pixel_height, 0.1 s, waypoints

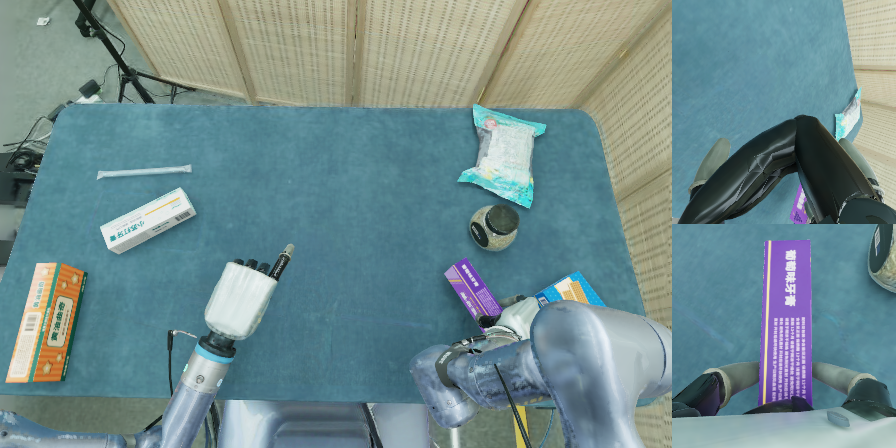R 291 752 105, -31 89 34, 87 11 49, 35, tips -4 98 111, -23 132 137, -25 77 86, -40 78 73, -56 70 69. L -98 647 153, 44 74 52, 45 -68 58, 96, tips 11 69 133, 25 153 141, 32 71 98, 44 75 81, 57 70 67. Camera 850, 0 94 35, 100 0 0

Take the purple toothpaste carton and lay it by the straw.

R443299118491481521465t500499501 L286268187500500500488t500504498i501495501
